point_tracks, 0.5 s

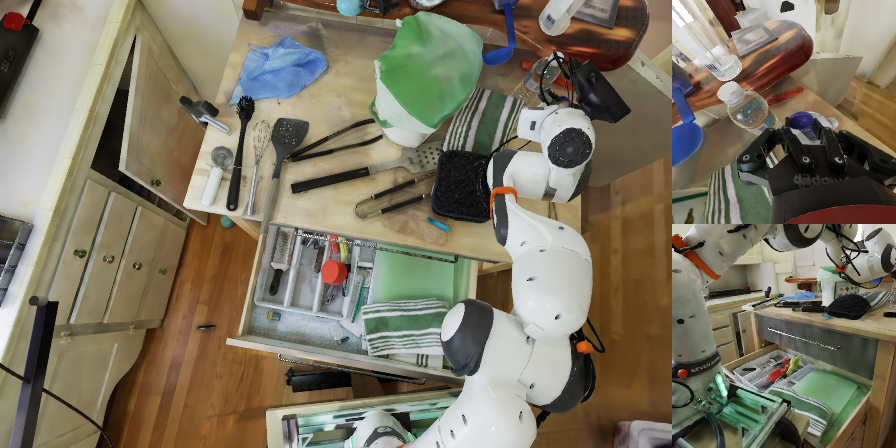R 565 -300 895, 43 -49 76, 67 73 9, 44. Camera 914, 0 -24 -97
0: (562.0, 117.7, 0.804)
1: (551.6, 95.8, 0.893)
2: (567.2, 115.1, 0.898)

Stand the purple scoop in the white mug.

0: (558.1, 119.0, 0.810)
1: (554.1, 103.1, 0.899)
2: (559.9, 110.2, 0.901)
